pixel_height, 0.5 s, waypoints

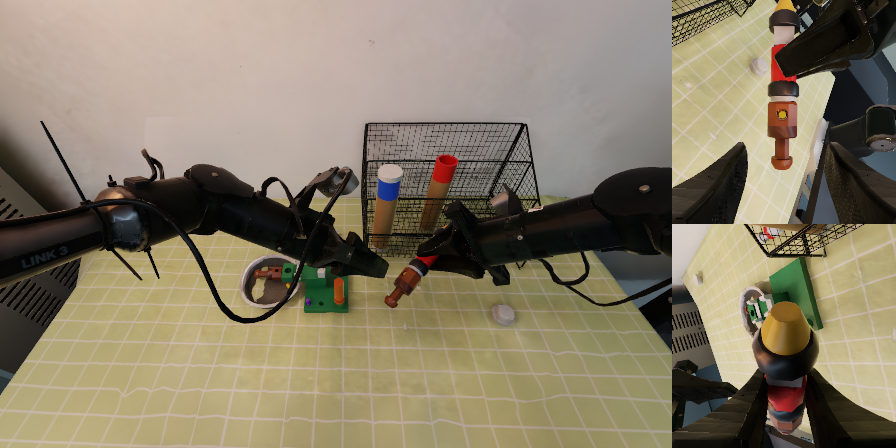R 134 342 257, -68 68 28, 63 73 -27, 23. L 37 323 229, 85 53 -6, 36 -65 -67, 48. Camera 548, -2 73 69, 100 2 0

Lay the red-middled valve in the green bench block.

R432251219504497501477 L371265228500503498499
